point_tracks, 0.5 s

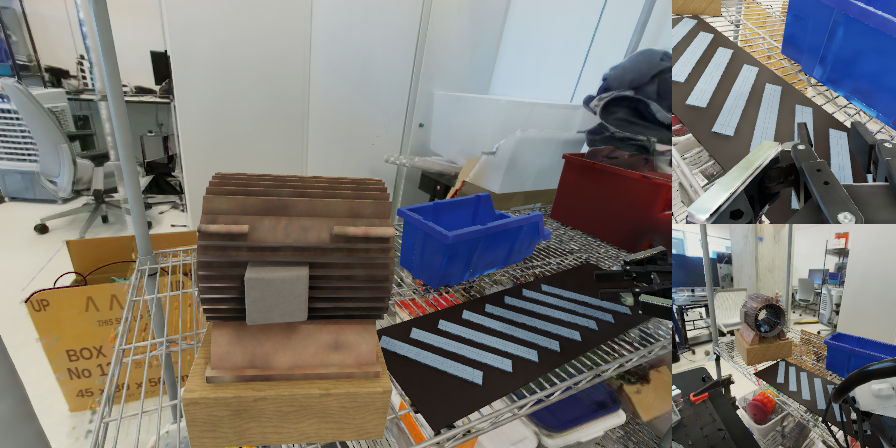R 436 99 530, -85 12 51, 35 -59 73, 36. Camera 365, 7 -91 -42
0: (712.3, 282.9, 0.468)
1: (610.1, 298.4, 0.509)
2: (601.5, 273.0, 0.550)

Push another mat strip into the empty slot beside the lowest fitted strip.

0: (725.5, 289.1, 0.505)
1: (629.7, 301.9, 0.543)
2: (619.8, 281.8, 0.587)
